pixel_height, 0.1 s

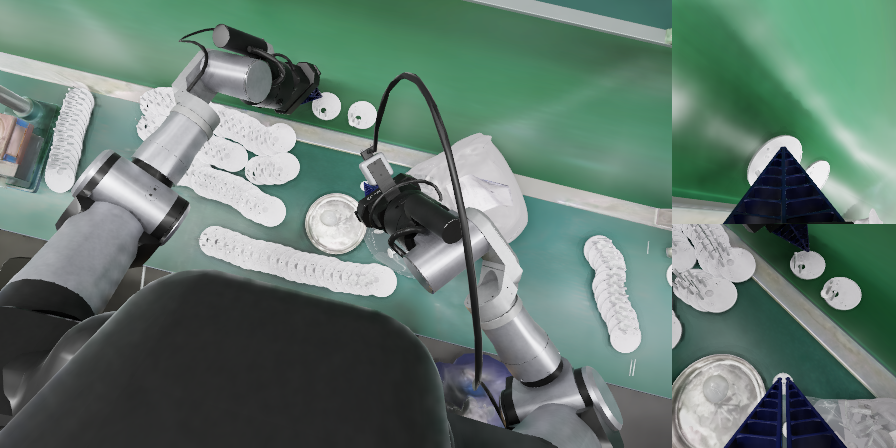R 65 768 185, -38 75 55, 82 0 57, 5. L -37 843 410, 46 83 32, 69 -56 46, 0. Camera 859, 0 99 14, 100 0 0

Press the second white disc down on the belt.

R360168092501498500495 L319096014500500500500
